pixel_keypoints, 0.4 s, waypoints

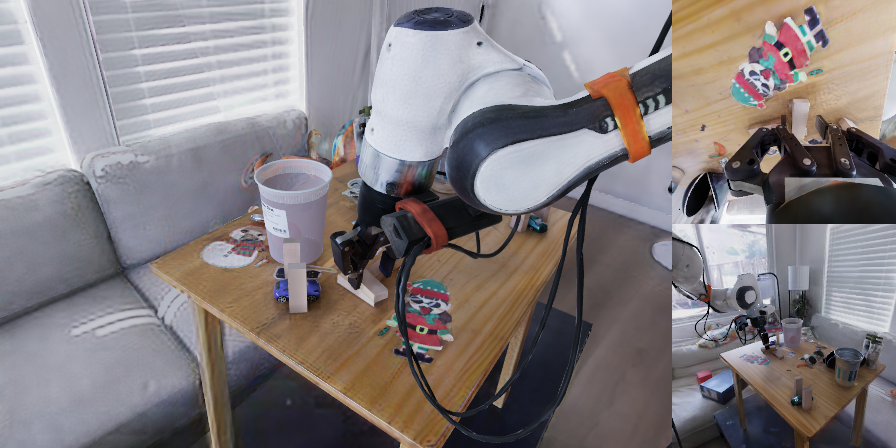R 48 71 634, -12 75 65, -85 26 -45, 50. Camera 434, 1 -85 -52

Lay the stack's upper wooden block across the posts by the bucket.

R546478515549565511511587515
